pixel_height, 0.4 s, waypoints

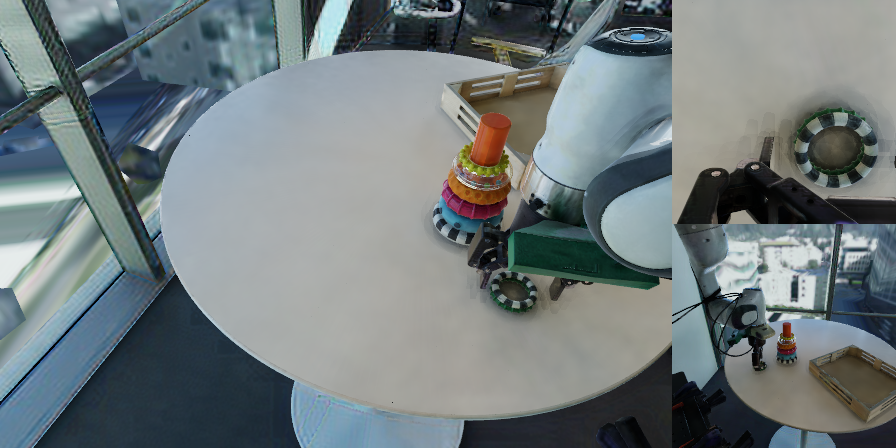R 247 508 367, 0 100 -1, -98 0 20, 88. Camera 524, 0 72 70, 100 0 0

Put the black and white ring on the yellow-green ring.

R515289016501500500499
